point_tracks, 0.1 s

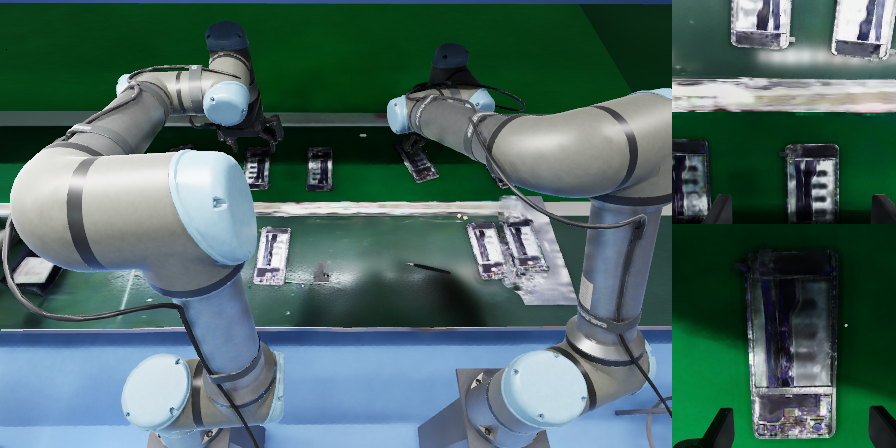R 255 -201 1166, 0 54 84, 94 -30 19, 87. L -202 -183 1018, -1 54 84, -100 1 -1, 88. Camera 928, 1 -54 -84
0: (434.0, 121.6, 1.065)
1: (408.5, 158.3, 1.156)
2: (442.0, 148.4, 1.176)
10: (246.3, 113.2, 0.918)
11: (233.2, 150.5, 1.018)
12: (276.5, 150.3, 1.019)

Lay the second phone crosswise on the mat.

0: (426.7, 126.6, 1.106)
1: (402.6, 161.7, 1.197)
2: (435.3, 152.0, 1.218)
